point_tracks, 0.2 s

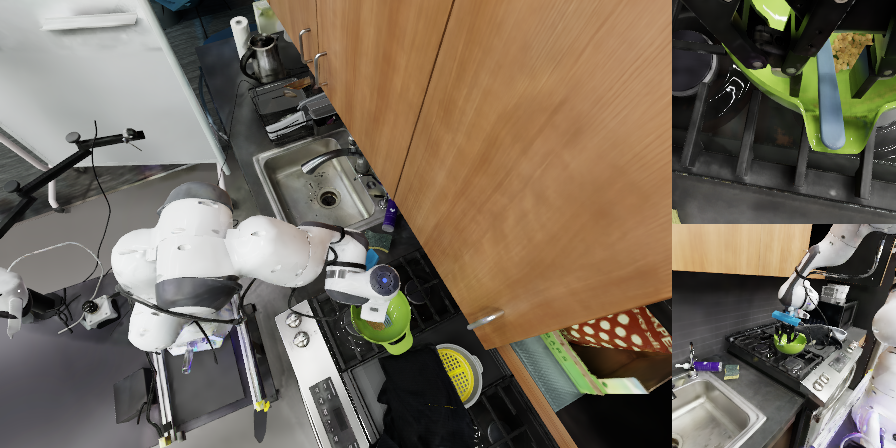R 112 229 1074, 0 30 95, -83 53 -16, 42. Camera 1357, 0 -45 -89
0: (374.6, 290.9, 0.960)
1: (378.2, 289.5, 1.079)
2: (362.7, 300.2, 1.069)

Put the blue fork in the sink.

0: (375.0, 290.8, 0.961)
1: (378.6, 289.1, 1.081)
2: (362.9, 299.8, 1.071)
